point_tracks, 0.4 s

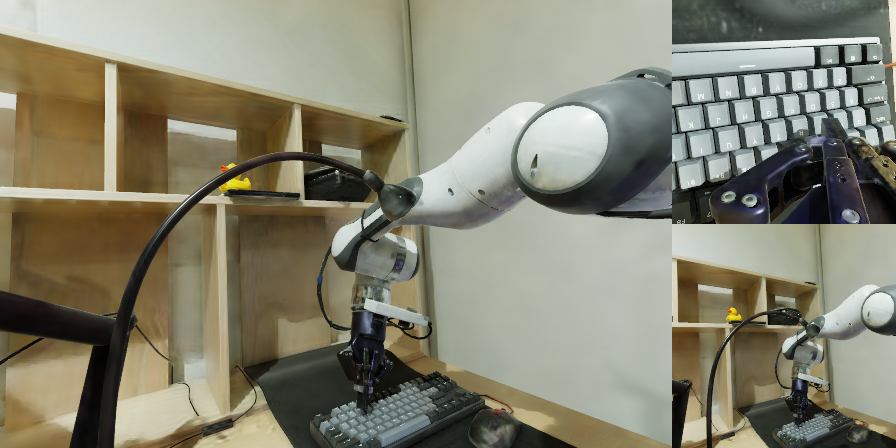R 51 341 573, -14 87 -47, -86 -34 -38, 0. Camera 370, -5 -100 7
0: (367.9, 335.6, 0.629)
1: (366.9, 401.5, 0.577)
2: (358.3, 400.4, 0.569)

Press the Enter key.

0: (378.3, 315.4, 0.642)
1: (391.2, 376.8, 0.599)
2: (383.3, 378.1, 0.590)
